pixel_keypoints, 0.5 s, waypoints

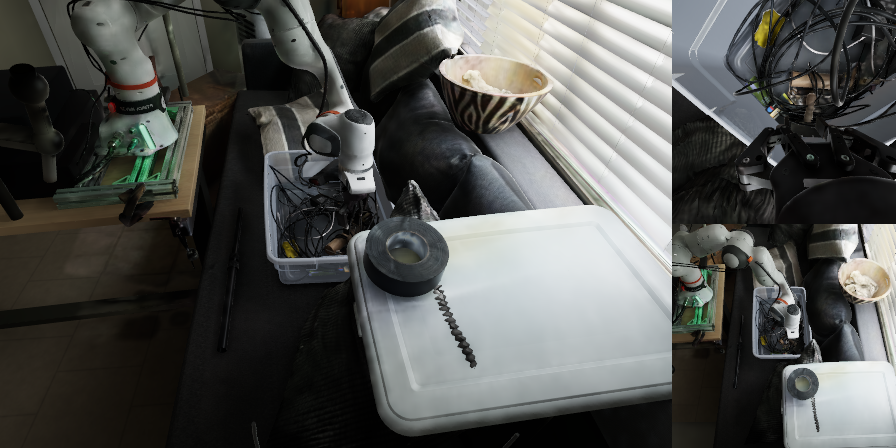R 46 7 1219, -2 77 63, 55 -52 65, 50. Camera 624, 0 -75 -66

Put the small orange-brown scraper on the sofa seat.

R523470521515527523528508520
